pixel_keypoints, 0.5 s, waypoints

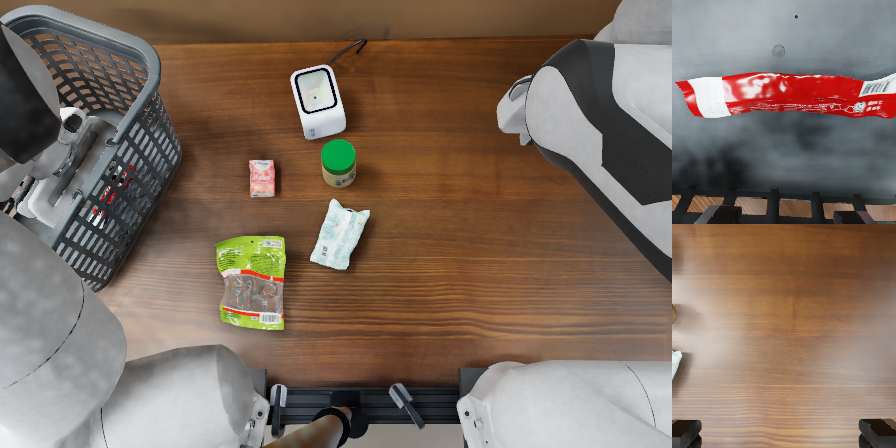R 295 -112 627, 0 32 95, 100 1 0, 78. L -410 -59 879, 49 45 75, 37 -88 29, 44. Camera 902, -2 -32 -95

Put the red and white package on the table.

L229407538289433547273480545
